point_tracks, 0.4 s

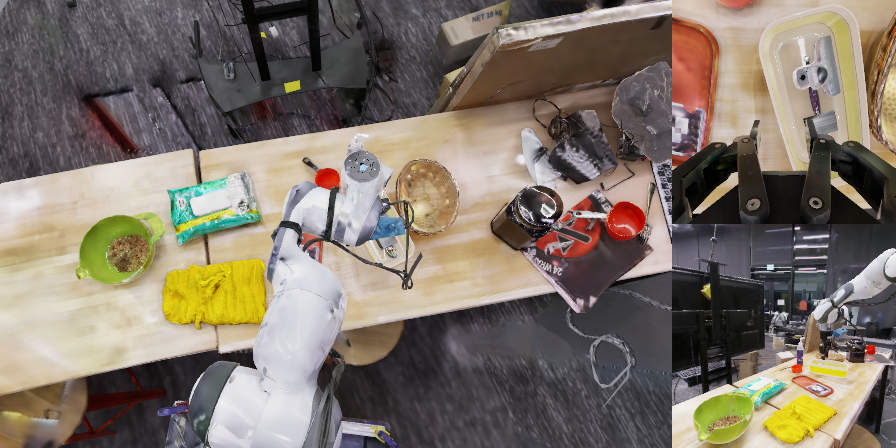R 66 -12 1147, 5 27 96, 98 -20 1, 43. Camera 1216, 0 -29 -96
0: (361.9, 204.6, 1.032)
1: (349.7, 221.7, 1.147)
2: (373.5, 216.8, 1.148)

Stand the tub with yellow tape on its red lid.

0: (359.0, 214.2, 1.019)
1: (349.4, 232.8, 1.133)
2: (371.3, 221.8, 1.136)
